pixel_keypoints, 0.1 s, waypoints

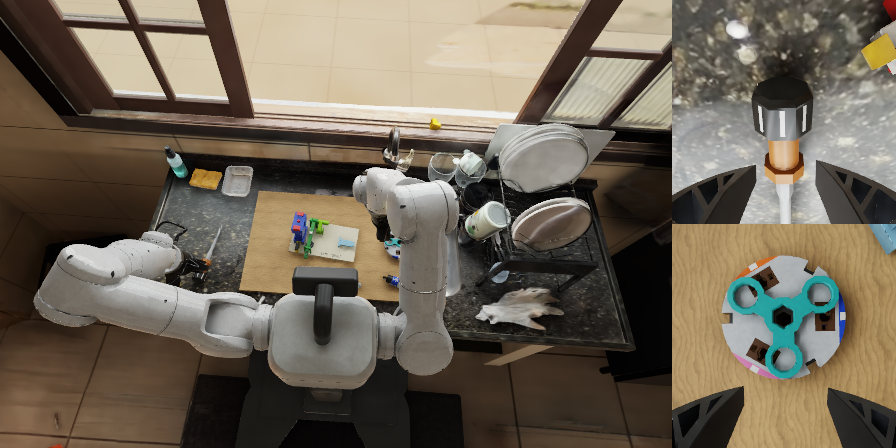R 159 23 1224, 25 47 85, -13 88 -45, 47. L -445 134 1205, 5 22 97, -98 -18 10, 44. Camera 1209, 1 -47 -88

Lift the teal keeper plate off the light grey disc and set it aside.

R543484502551496503548528500 L344556500352560500369565501
